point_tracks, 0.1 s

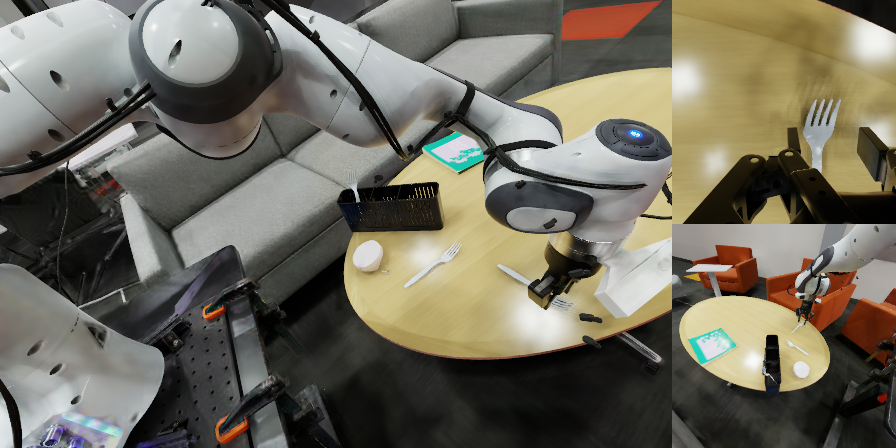R 388 126 608, 24 64 73, -84 52 -17, 48. Camera 618, -33 -72 -60
0: (571.9, 256.9, 0.520)
1: (567.9, 284.5, 0.614)
2: (540.1, 305.6, 0.602)

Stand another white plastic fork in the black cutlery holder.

0: (572.7, 261.2, 0.527)
1: (569.0, 287.7, 0.621)
2: (541.4, 308.7, 0.609)
